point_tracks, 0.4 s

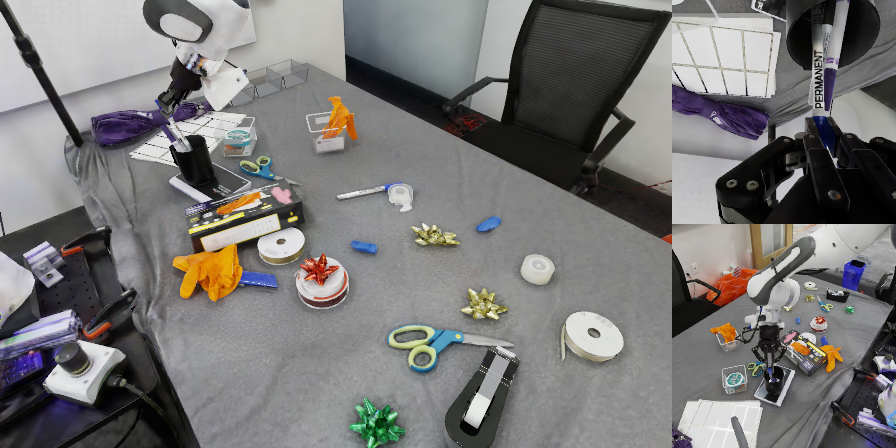R -393 -265 935, -62 44 65, -29 65 -71, 14. Camera 611, -6 -74 -67
0: (187.3, 76.0, 0.857)
1: (172.5, 107.7, 0.947)
2: (163.9, 114.3, 0.923)

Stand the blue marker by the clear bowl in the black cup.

0: (193.0, 82.3, 0.869)
1: (177.6, 114.7, 0.957)
2: (172.1, 119.2, 0.941)
